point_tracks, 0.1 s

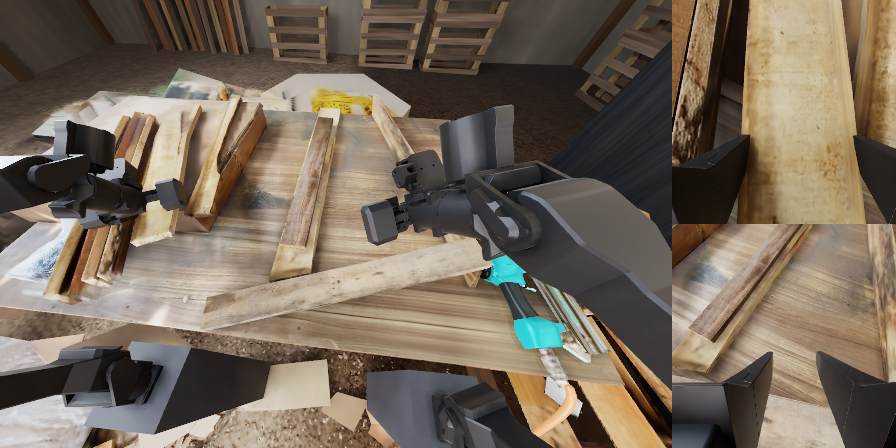R 116 -29 401, -25 -10 96, 93 -29 21, 35. L -437 -37 508, -18 9 98, 94 -29 20, 69. Camera 536, 0 -59 -81
0: (442.0, 211.9, 0.285)
1: (383.3, 212.9, 0.395)
2: (408.2, 204.9, 0.407)
10: (114.6, 198.8, 0.390)
11: (176.9, 204.0, 0.516)
12: (136.4, 214.0, 0.499)

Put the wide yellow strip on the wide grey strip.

0: (442.1, 211.8, 0.285)
1: (383.2, 212.8, 0.395)
2: (408.3, 204.8, 0.407)
10: (111.8, 203.1, 0.380)
11: (164.7, 202.7, 0.502)
12: (141.7, 208.4, 0.492)
